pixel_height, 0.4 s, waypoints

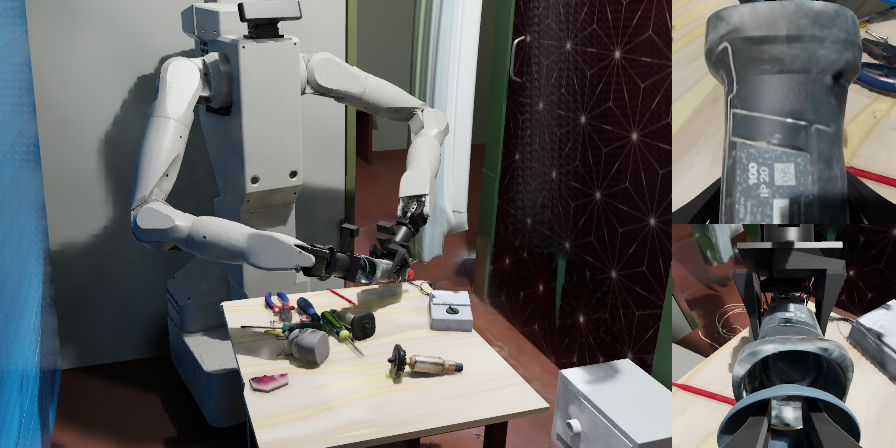R 61 733 1672, 54 40 74, 81 1 -59, 19. L 121 778 1748, -49 57 -66, -80 -1 60, 64. Camera 881, 0 34 94, 100 0 0

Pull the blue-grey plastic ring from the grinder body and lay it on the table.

R357269150499501500531 L379272104500501500459
